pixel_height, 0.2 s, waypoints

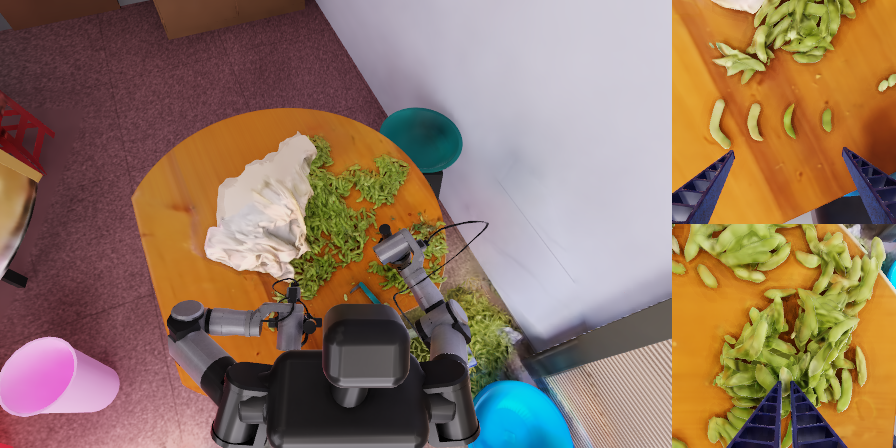R 272 1357 558, 30 94 17, 50 0 -87, 10. L -103 1326 354, -1 94 34, 100 1 1, 103. Camera 1408, 2 88 48, 100 -2 0

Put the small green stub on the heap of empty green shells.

R402269049500500500506 L297321083500500499501
